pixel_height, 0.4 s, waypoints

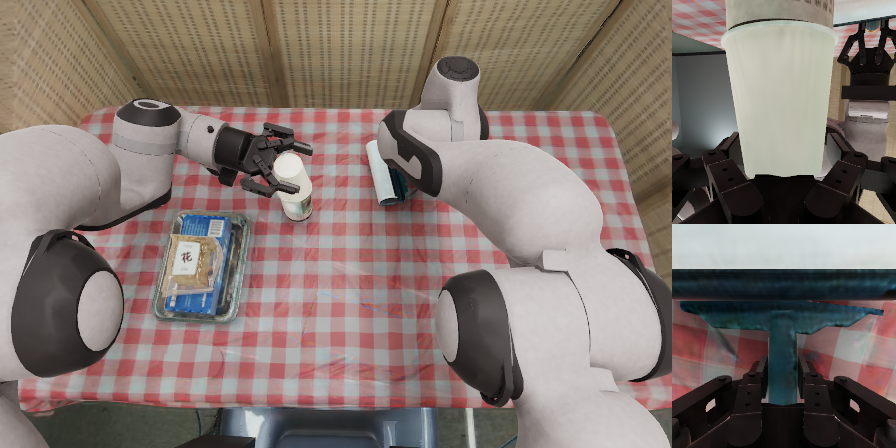R 201 842 470, 0 100 -1, -16 1 99, 25. L -65 657 363, 96 10 -27, 27 0 96, 75. Camera 863, 0 93 36, 100 0 0

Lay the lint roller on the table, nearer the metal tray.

R420165032501500500475 L296167211500500500510
